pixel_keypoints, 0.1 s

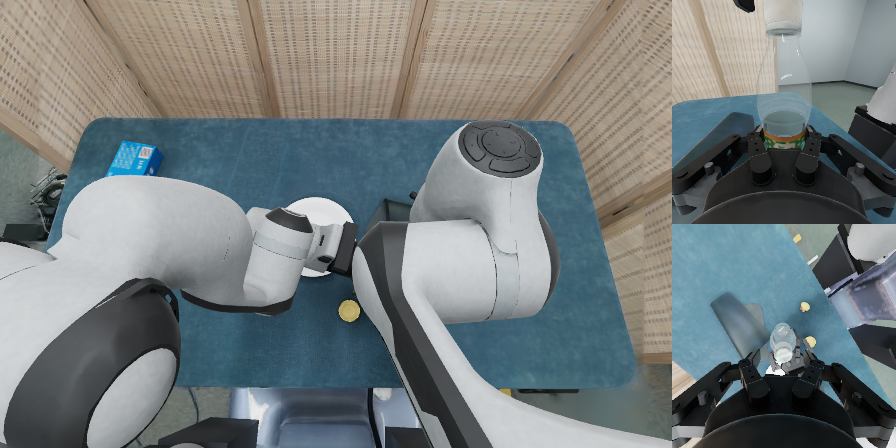R 138 54 617, 0 37 93, -62 73 -29, 69. L 134 107 754, 93 32 15, -26 90 -35, 54. Camera 844, 1 -36 -93

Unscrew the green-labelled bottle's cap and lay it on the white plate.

R599509495594519495567574498 L512552499564590508567566490
